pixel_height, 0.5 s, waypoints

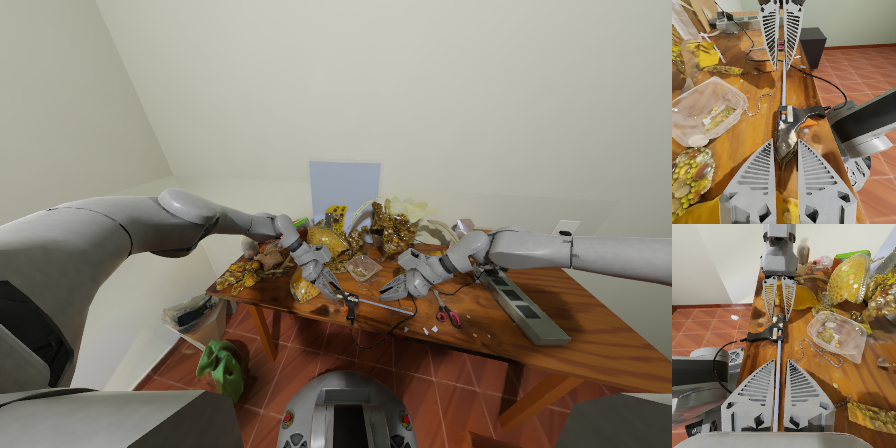R 163 559 459, -61 76 21, 31 -1 95, 19. L -8 601 503, 58 80 -18, -30 0 -95, 40. Base. Camera 623, -1 50 87, 100 1 0

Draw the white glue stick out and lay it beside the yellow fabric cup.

R384299045499500500502 L336293021500500500491 B500500500
